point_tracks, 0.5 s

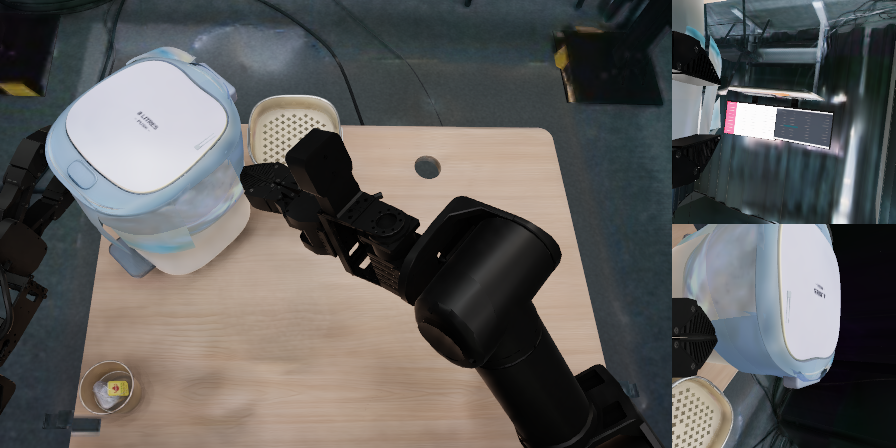R -106 -58 709, -68 -31 66, 65 -68 35, 0. L -343 -99 713, 32 -85 42, -3 -45 -89, 47. Camera 855, 7 -41 -91
0: (314.4, 205.5, 0.630)
1: (246.7, 183.6, 0.706)
2: (257.7, 173.4, 0.713)
10: (14.6, 226.5, 0.663)
11: (54.3, 130.4, 0.683)
12: (78.9, 160.7, 0.743)

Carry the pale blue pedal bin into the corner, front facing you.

0: (295.3, 150.5, 0.647)
1: (224.0, 138.7, 0.716)
2: (233.8, 128.0, 0.723)
10: (44.5, 230.9, 0.658)
11: (62.5, 129.7, 0.677)
12: (87.7, 158.3, 0.737)
